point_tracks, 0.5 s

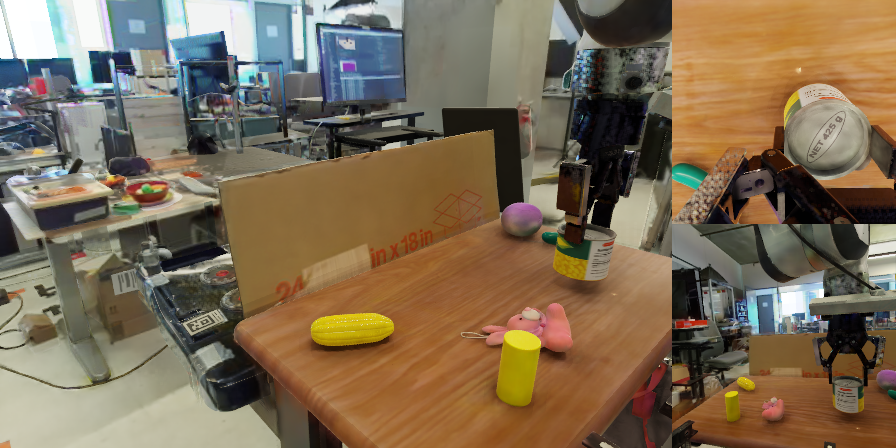R 324 9 566, 2 94 33, -80 21 -56, 65. Camera 285, -2 -94 -33
0: (605.0, 136.9, 0.526)
1: (603.2, 224.0, 0.589)
2: (571.0, 238.7, 0.542)

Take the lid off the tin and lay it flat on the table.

0: (607.6, 134.0, 0.521)
1: (599.2, 225.3, 0.573)
2: (582.4, 233.2, 0.549)
